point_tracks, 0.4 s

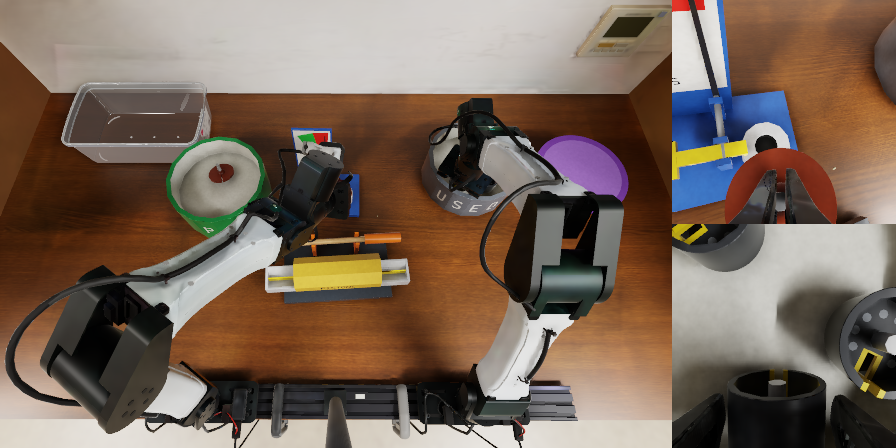R 288 -103 824, 20 11 97, 80 56 -23, 54. L 0 -74 722, 30 -33 89, 95 13 -27, 6. Camera 785, 0 -39 -92
0: (470.9, 164.5, 0.707)
1: (448.2, 170.4, 0.832)
2: (476.6, 187.7, 0.815)
10: (314.4, 204.3, 0.615)
11: (342.2, 187.9, 0.718)
12: (329.6, 186.5, 0.726)

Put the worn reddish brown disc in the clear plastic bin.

0: (470.9, 164.6, 0.707)
1: (447.9, 170.4, 0.833)
2: (476.8, 188.0, 0.815)
10: (276.1, 197.4, 0.586)
11: (307.5, 180.4, 0.691)
12: (297.7, 179.0, 0.696)
